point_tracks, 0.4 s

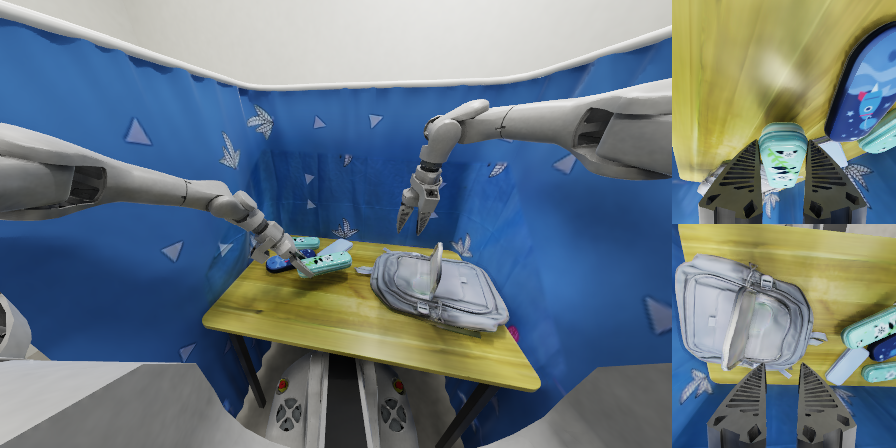R 269 23 697, -1 77 64, -99 -9 10, 60. L -112 168 739, 53 64 56, -35 -44 83, 83. Base. Camera 576, 0 -89 -46
0: (417.8, 203.0, 0.620)
1: (419.7, 231.3, 0.693)
2: (397.5, 229.2, 0.701)
10: (286.9, 249.5, 0.672)
11: (304.7, 258.9, 0.782)
12: (310.5, 275.4, 0.697)
base: (0.000, 0.000, 0.000)

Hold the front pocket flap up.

0: (417.9, 203.0, 0.620)
1: (419.7, 231.2, 0.693)
2: (397.5, 229.2, 0.701)
10: (286.9, 249.5, 0.672)
11: (305.4, 260.6, 0.773)
12: (309.8, 273.3, 0.707)
base: (0.013, -0.003, -0.040)
